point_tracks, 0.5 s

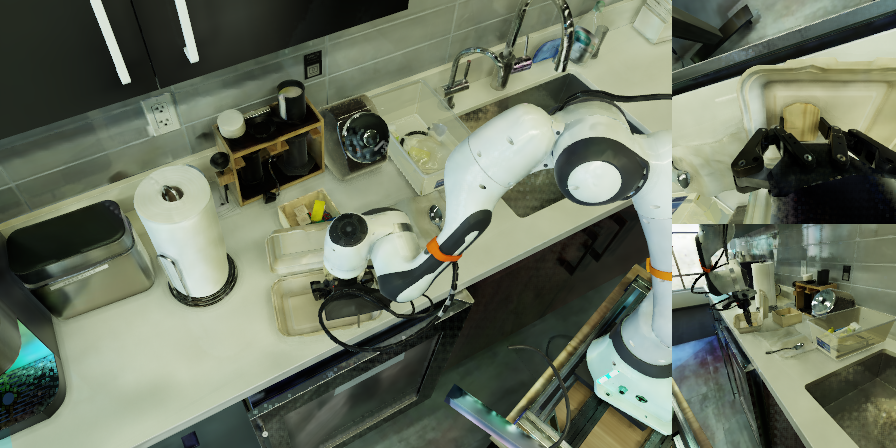R 11 171 1292, -3 47 88, -98 17 -12, 63. Camera 1164, 0 -59 -81
0: (342.9, 277.2, 1.186)
1: (357.9, 293.5, 1.297)
2: (323.4, 300.0, 1.287)

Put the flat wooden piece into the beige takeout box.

0: (343.6, 276.9, 1.185)
1: (361.7, 292.6, 1.297)
2: (321.0, 300.3, 1.285)
